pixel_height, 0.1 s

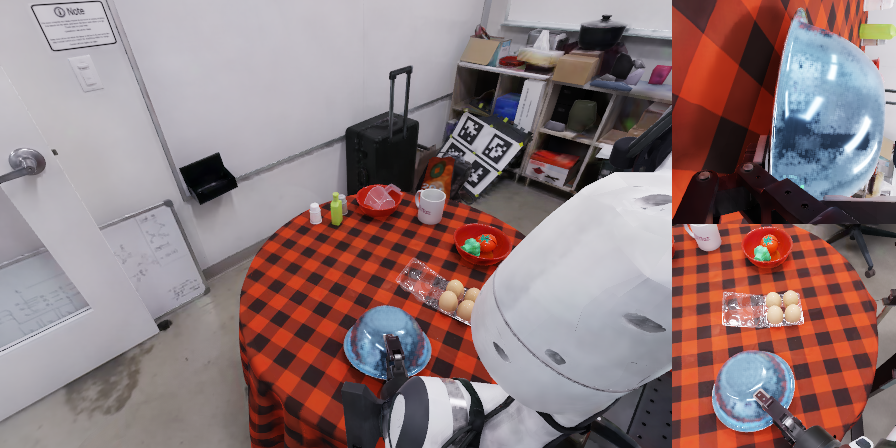R 83 656 396, -4 43 90, -4 -90 42, 87. Camera 733, -3 61 79, 100 4 0

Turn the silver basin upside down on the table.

R388359060498500502499
